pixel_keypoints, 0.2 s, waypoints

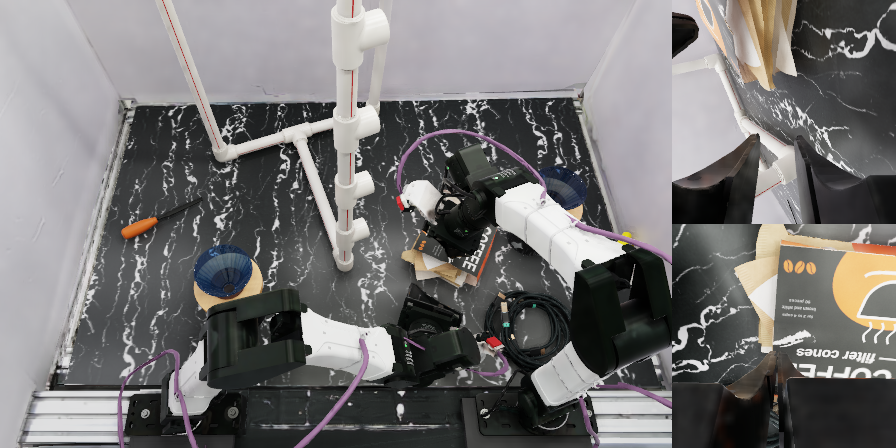R 214 50 981, -32 36 88, 38 -80 46, 0. L 148 135 966, 30 -45 84, -16 85 51, 26. Camera 976, -2 -50 -86

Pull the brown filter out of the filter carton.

R649506500611546500614533500 L567663515577619515584588513
